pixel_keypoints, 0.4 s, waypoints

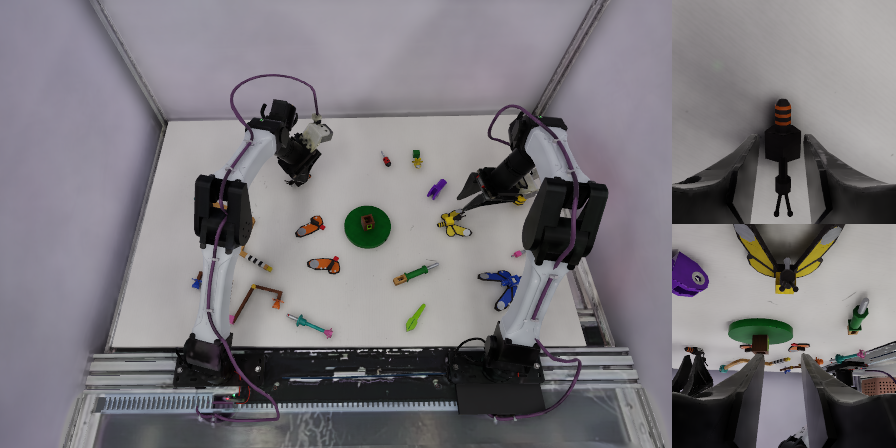R 320 -55 998, -34 52 78, 23 85 -47, 29. L -95 -142 1141, 43 18 88, 58 70 -42, 33. Camera 968, -3 -48 -88

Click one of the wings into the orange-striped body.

R661421500625453502635481498 L448405512476433512466415511
